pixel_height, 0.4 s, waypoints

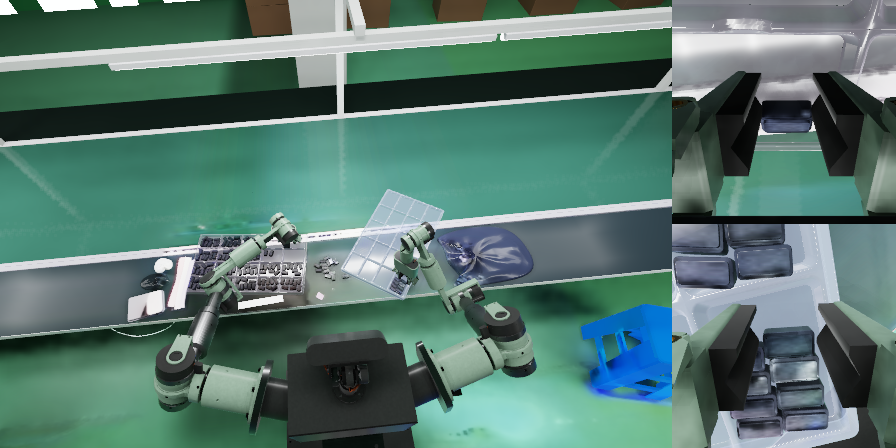R 253 1323 627, 12 99 8, 76 -4 -65, 31. L -238 1336 823, 0 95 30, -100 0 1, 25. Camera 1361, -2 83 56, 100 3 0

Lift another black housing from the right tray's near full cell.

R405279039500500500486 L291241026500500500515
